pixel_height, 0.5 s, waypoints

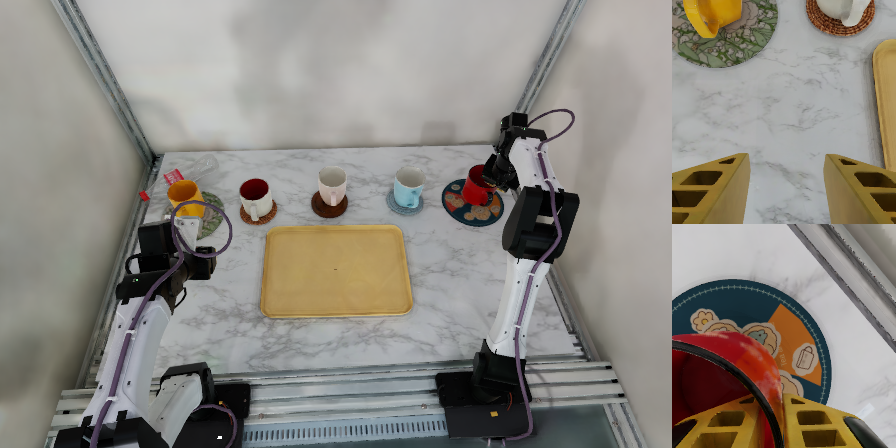R 459 804 696, 22 94 27, 79 0 -62, 8. L -302 739 429, -1 73 68, 100 0 2, 36. Camera 897, 1 82 57, 100 -1 0

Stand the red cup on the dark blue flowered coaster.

R496187084499499500492 L199255158500500500501
